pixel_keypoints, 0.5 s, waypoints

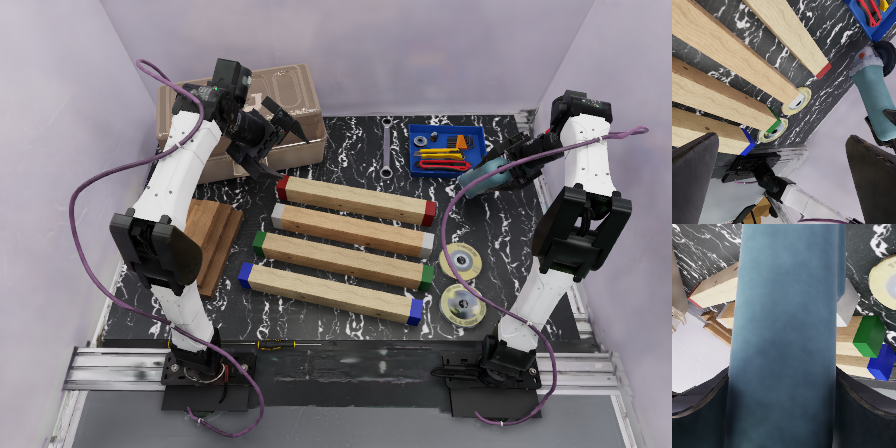R 339 -107 926, -45 24 86, 48 88 0, 54. L -98 -142 866, 45 13 88, 61 -77 -20, 91. Camera 947, -2 -51 -86

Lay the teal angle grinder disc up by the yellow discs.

R704426515658449517666468515 L402402489454398494415436503
